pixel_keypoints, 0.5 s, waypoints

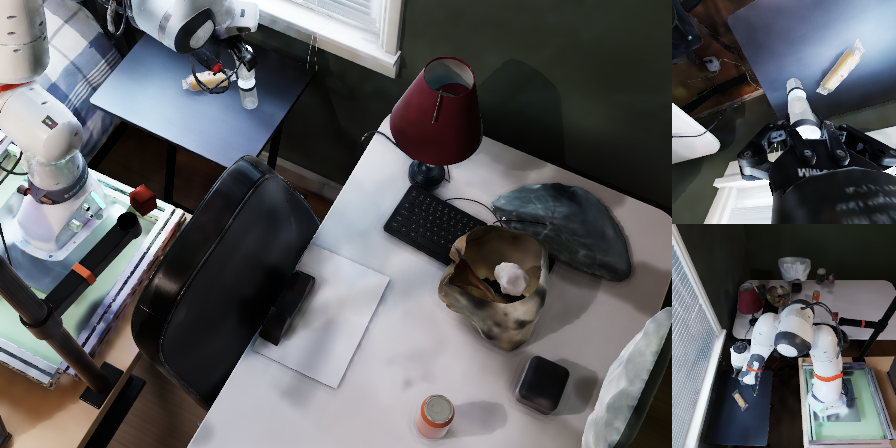R -223 -397 1912, 19 30 93, -65 -67 35, 44. Camera 1541, 0 -47 -88

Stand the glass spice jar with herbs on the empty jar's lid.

R394218500413264502403250498
